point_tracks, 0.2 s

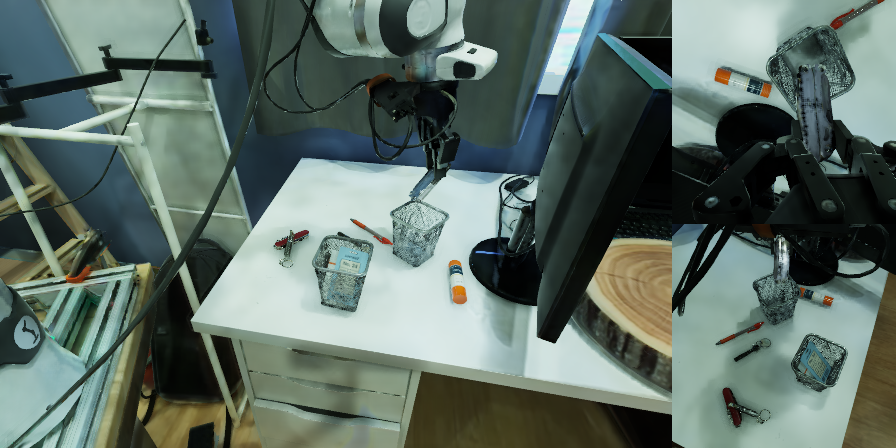R 190 -107 644, 20 77 60, -18 -58 80, 33. Camera 500, 0 -82 -57
0: (434.8, 105.5, 0.571)
1: (442.1, 174.1, 0.623)
2: (430.5, 161.7, 0.665)

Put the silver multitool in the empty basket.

0: (425.6, 103.9, 0.568)
1: (437.7, 161.7, 0.644)
2: (430.0, 158.0, 0.658)
